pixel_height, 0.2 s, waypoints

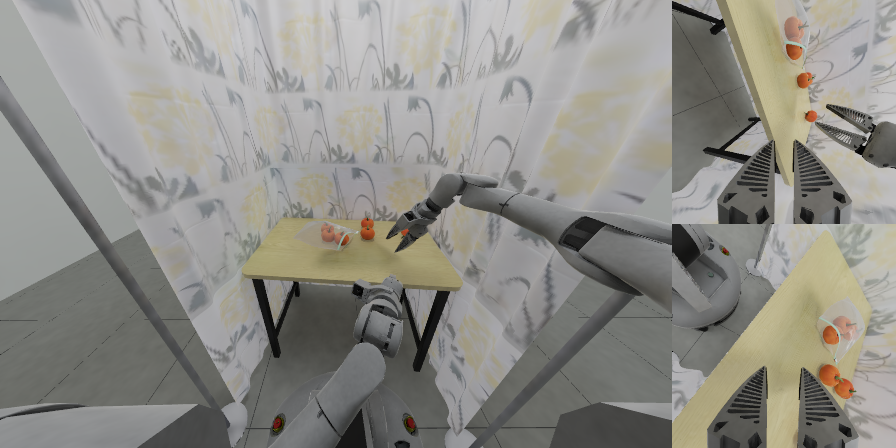R 245 447 678, -33 87 37, -40 -48 78, 58. L 197 503 509, 36 44 82, 27 -89 36, 31. Base. Camera 593, 0 46 89, 100 1 0

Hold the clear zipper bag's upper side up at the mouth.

R394244146500500500501 L391282090500500500501 B510501500
